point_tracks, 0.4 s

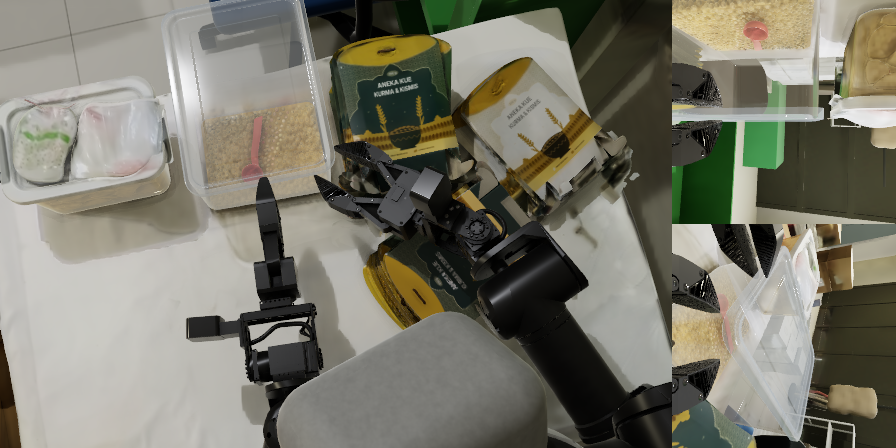R -10 -88 1059, -79 -45 42, 55 -81 18, 47. L -101 -53 1027, -16 -95 28, -2 -28 -96, 12. Camera 1136, 0 -22 -98
0: (396.5, 199.7, 1.009)
1: (316.4, 182.8, 1.053)
2: (341.7, 146.4, 1.065)
10: (276.4, 268.0, 0.993)
11: (263.9, 183.3, 1.012)
12: (266.6, 190.5, 1.042)

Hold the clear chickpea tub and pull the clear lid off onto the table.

0: (396.9, 199.7, 1.010)
1: (319.4, 179.2, 1.055)
2: (339.8, 150.0, 1.065)
10: (277.0, 267.7, 0.993)
11: (265.1, 184.4, 1.017)
12: (266.7, 189.0, 1.037)
